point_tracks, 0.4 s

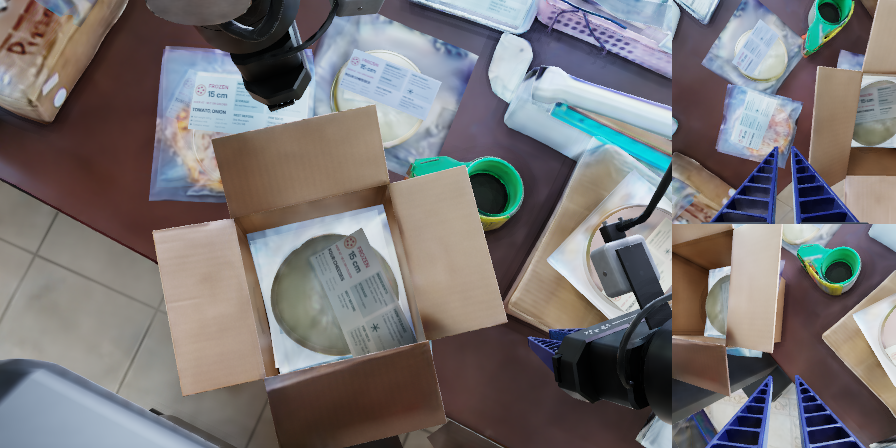R 202 110 766, -46 -9 89, 88 -23 43, 25. L -48 -141 771, 20 19 96, 27 93 -24, 15. Camera 1004, 0 -20 -98
0: (645.8, 369.3, 0.659)
1: (528.0, 344.6, 0.756)
2: (563.7, 331.1, 0.775)
10: (249.8, 25.8, 0.656)
11: (291.6, 94.8, 0.767)
12: (282.4, 62.8, 0.776)

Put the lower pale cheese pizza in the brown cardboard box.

0: (645.9, 369.4, 0.660)
1: (528.2, 344.6, 0.756)
2: (563.5, 331.3, 0.775)
10: (257.5, 24.6, 0.756)
11: (303.3, 81.8, 0.865)
12: (289.4, 55.7, 0.875)
